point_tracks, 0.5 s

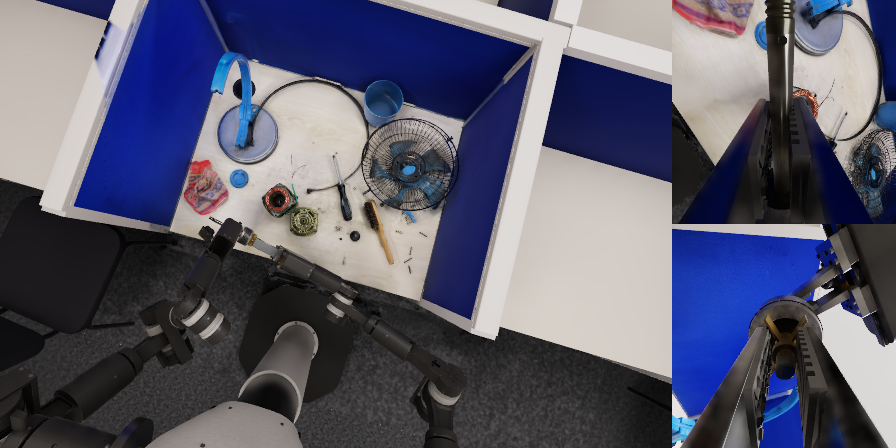R -199 50 999, -82 -48 -31, 31 8 -95, 13. L -263 11 974, 5 -49 87, 58 -70 -43, 8. Camera 1228, 0 -9 -100
0: (298.0, 264.5, 1.037)
1: (257.2, 242.8, 1.015)
2: (258.8, 244.4, 0.984)
10: (214.5, 255.3, 0.870)
11: (232.7, 224.5, 0.968)
12: (227.6, 232.2, 0.980)

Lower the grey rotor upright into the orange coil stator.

0: (297.6, 263.6, 1.037)
1: (256.4, 241.7, 1.022)
2: (258.5, 244.0, 0.978)
10: (215.8, 255.6, 0.868)
11: (233.4, 226.1, 0.969)
12: (229.6, 231.7, 0.977)
